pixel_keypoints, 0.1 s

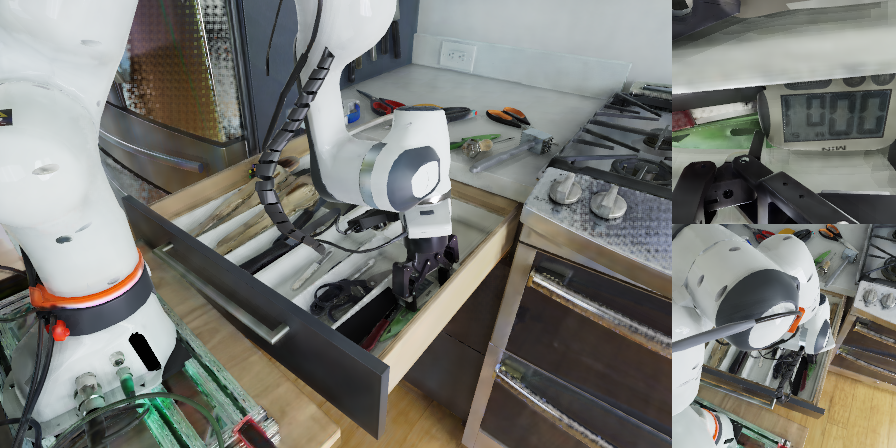R 169 136 773, 14 89 44, 76 -38 53, 88. Camera 412, -2 -82 -57

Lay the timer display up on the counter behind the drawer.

R588526501579625516602599489
